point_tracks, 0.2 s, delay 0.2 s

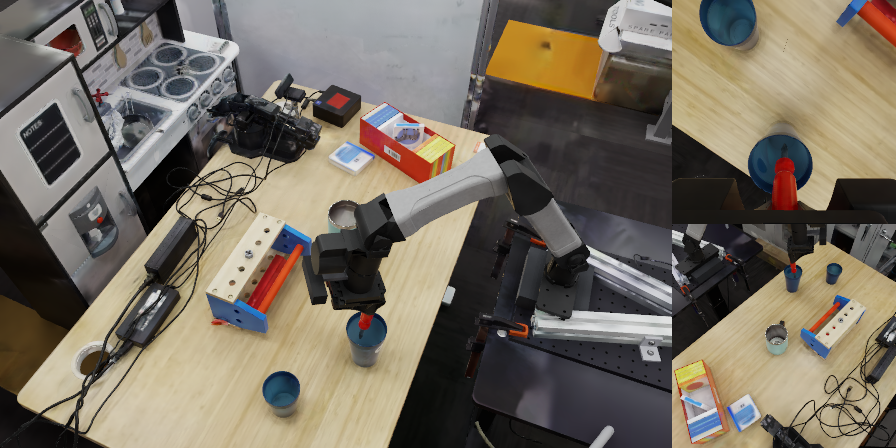R 67 162 1148, -16 67 73, -23 -74 63, 20. Camera 1178, -1 -64 -77
0: (384.0, 269.1, 1.061)
1: (373.1, 315.1, 1.135)
2: (367.6, 298.1, 1.161)

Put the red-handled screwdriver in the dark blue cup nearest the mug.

0: (377.5, 287.9, 1.107)
1: (367.0, 326.7, 1.188)
2: (364.5, 318.4, 1.200)
